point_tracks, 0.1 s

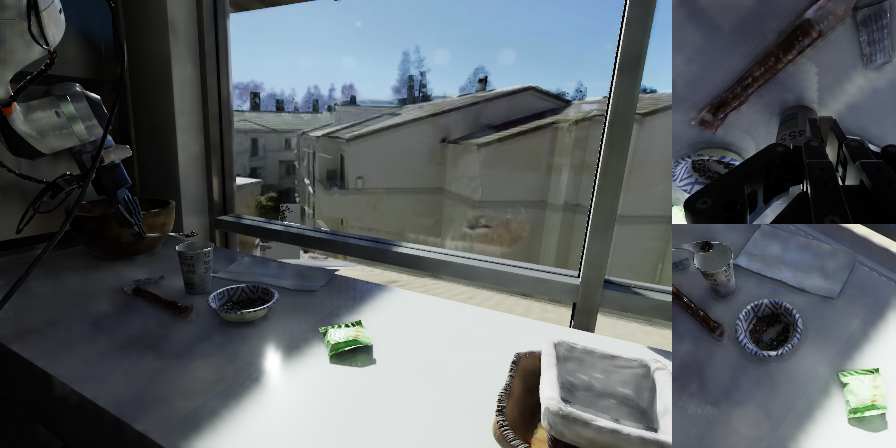R -458 27 925, 34 90 28, -18 -23 96, 10. Camera 395, 2 -97 -23
0: (114.4, 188.1, 0.892)
1: (137.8, 237.3, 0.911)
2: (141.6, 234.0, 0.940)

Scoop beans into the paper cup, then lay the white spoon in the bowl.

0: (114.4, 187.1, 0.889)
1: (138.7, 235.8, 0.914)
2: (141.2, 233.6, 0.933)
